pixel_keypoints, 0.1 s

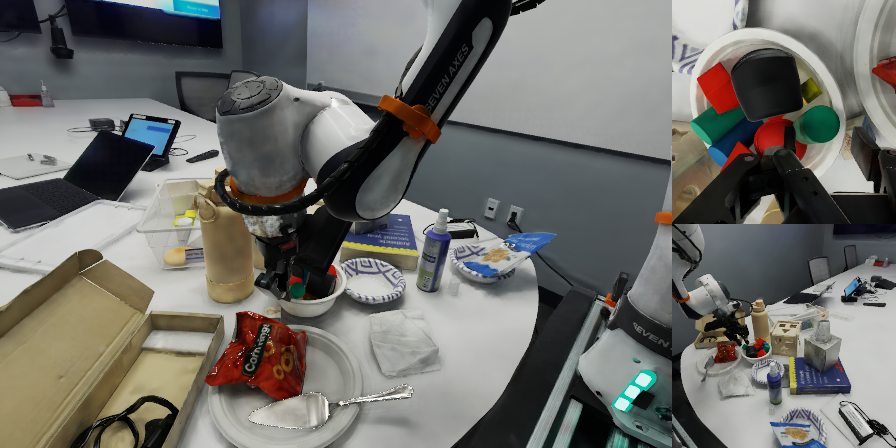R -77 105 592, 3 69 72, -38 67 -63, 46. Camera 446, 6 -90 -43

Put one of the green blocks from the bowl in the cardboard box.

R446525508465571507447615507
